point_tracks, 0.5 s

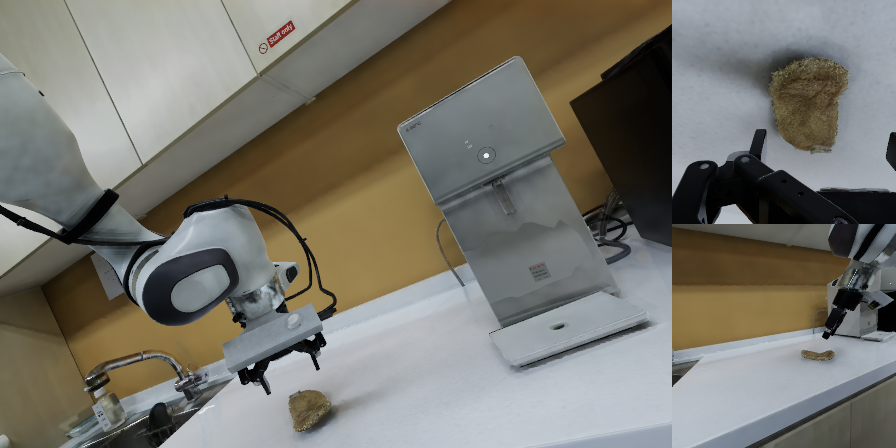R -75 274 581, 27 88 39, -91 37 -21, 84. Camera 283, -44 -90 3
0: (270.0, 327.5, 0.535)
1: (320.3, 365.6, 0.592)
2: (265.5, 393.2, 0.570)

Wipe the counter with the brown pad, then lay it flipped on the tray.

0: (276.2, 340.9, 0.551)
1: (323.6, 371.7, 0.618)
2: (272.5, 402.4, 0.590)
